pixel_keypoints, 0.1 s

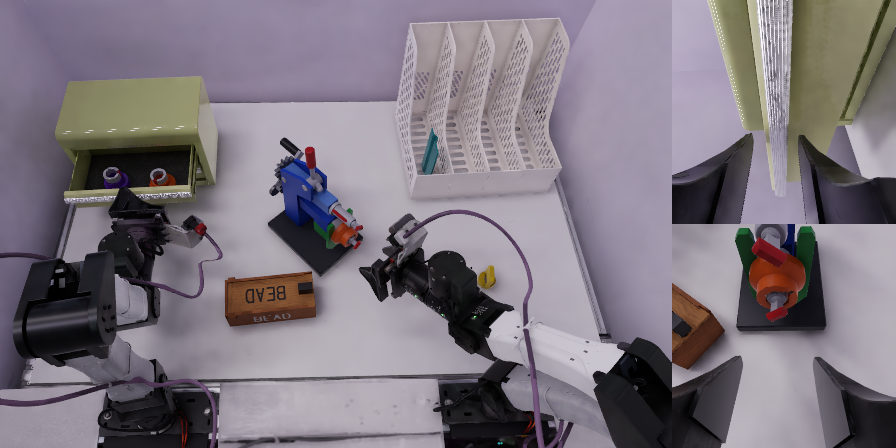R 75 69 931, -67 -46 58, 72 -58 37, 60. L -403 -51 964, -7 -82 57, -1 57 82, 36. Camera 952, 2 -51 -86

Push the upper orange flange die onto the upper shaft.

R588605500523574499554534501 L284547495298483499288454494
